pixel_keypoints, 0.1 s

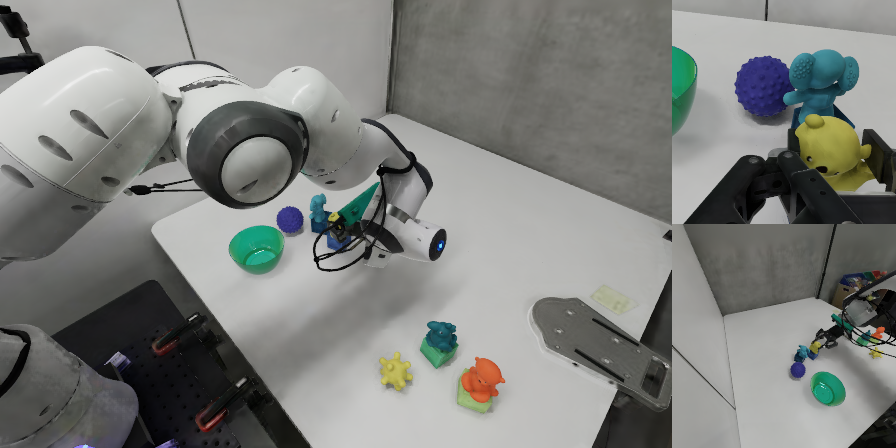R 4 -16 935, -59 -17 79, 72 -55 42, 51. Camera 737, -2 -73 -68

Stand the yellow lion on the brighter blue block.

R530503498496497505506487491
